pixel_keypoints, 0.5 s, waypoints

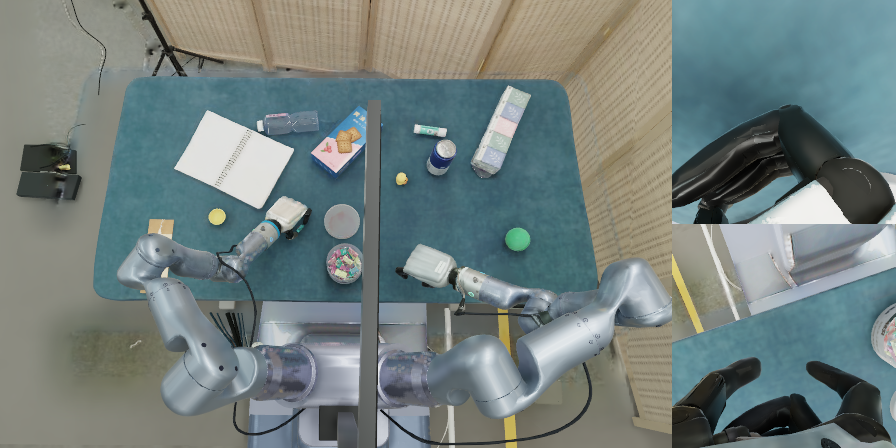R 194 137 1083, -5 45 89, -95 -31 10, 36, tips -3 101 111, -21 132 132, -26 79 87, -42 75 79, -59 69 77. L -102 11 1252, 25 45 86, 59 -77 23, 33, tips 3 90 120, 21 121 145, 30 69 105, 44 68 91, 58 62 77. Camera 1207, 0 -29 -96

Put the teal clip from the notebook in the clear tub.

R590556500590589500566577500t500500500 L450475500467502497463510503t499504495i500495499
